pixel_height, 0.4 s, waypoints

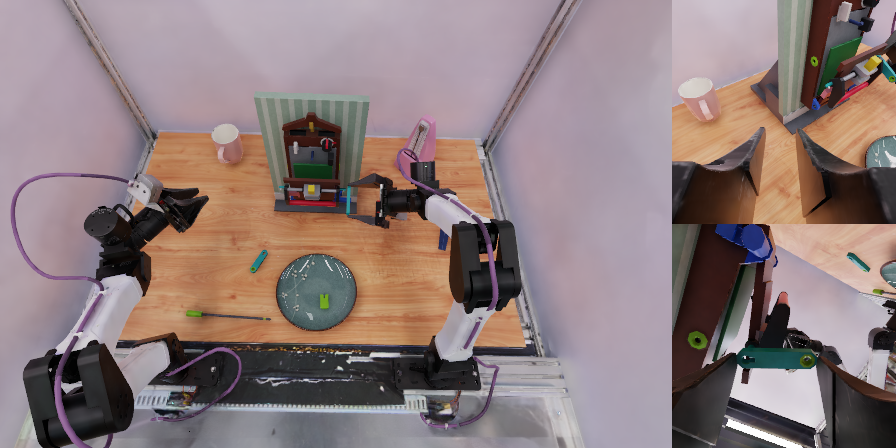R 62 751 506, -86 45 24, -3 43 -90, 74. L -295 661 457, 61 -4 79, 79 0 -61, 29. Camera 917, 2 86 50, 100 -2 0

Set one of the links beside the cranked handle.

R350201166500500500459 L198195256500500500501
